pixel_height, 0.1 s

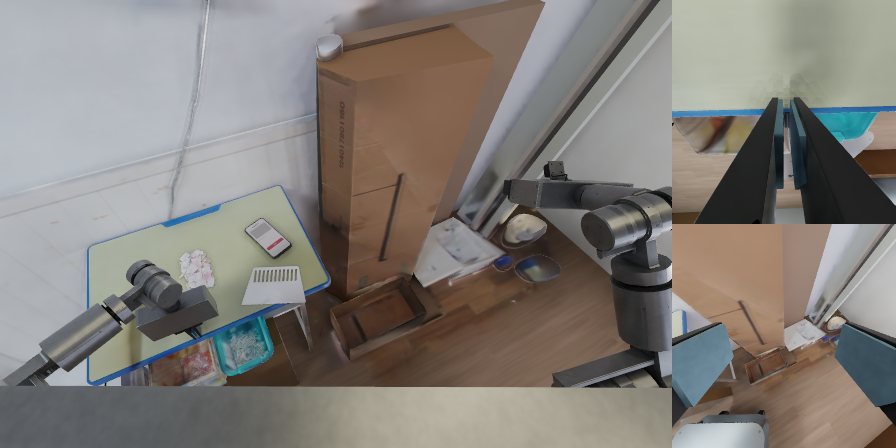R 401 477 467, 0 65 76, 100 2 -2, 82. L -363 820 291, 3 100 -4, 91 -1 42, 4. Base. Camera 851, 0 79 62, 100 0 0

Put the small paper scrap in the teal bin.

R530188374500500500500 L212326035502506502497 B500500500
